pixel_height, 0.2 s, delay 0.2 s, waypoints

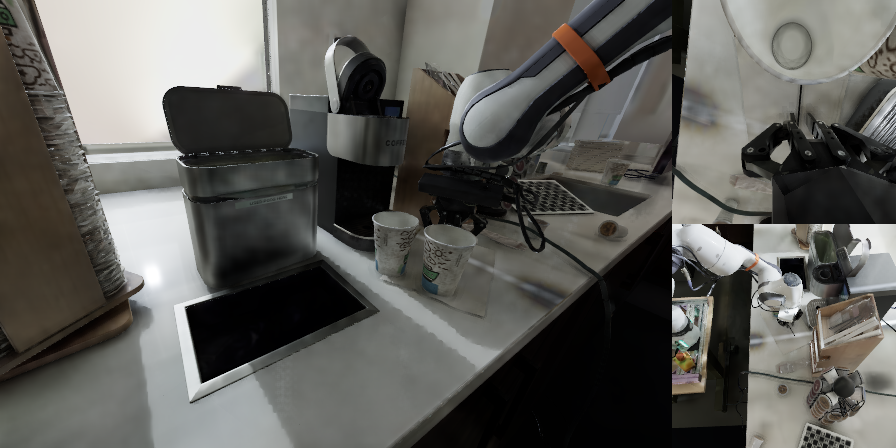R 255 292 523, 0 100 0, -84 0 54, 26. Camera 320, 2 42 91, 100 -5 0

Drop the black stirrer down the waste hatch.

R442255014500499501499
